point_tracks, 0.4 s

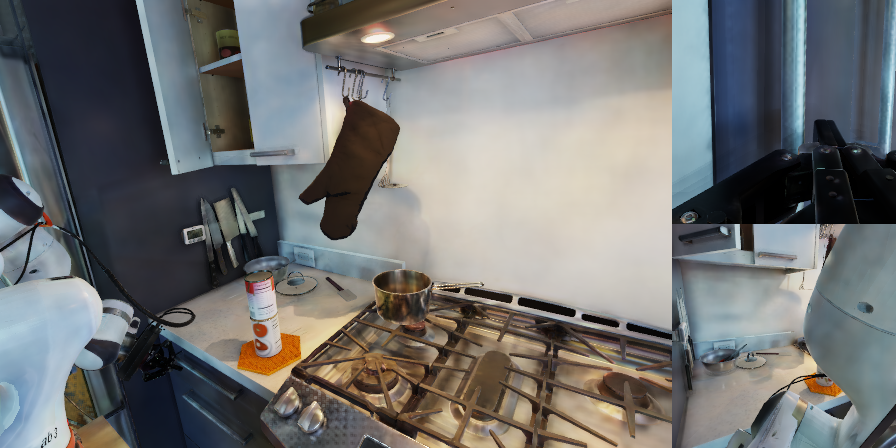R -503 458 1046, 62 57 54, -40 82 -40, 0. Camera 563, -8 -97 -25
0: (142.8, 354.4, 0.980)
1: (180.0, 364.5, 1.050)
2: (176.2, 370.9, 1.041)

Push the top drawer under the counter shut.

0: (144.2, 352.4, 0.985)
1: (181.3, 362.2, 1.055)
2: (177.6, 368.5, 1.047)
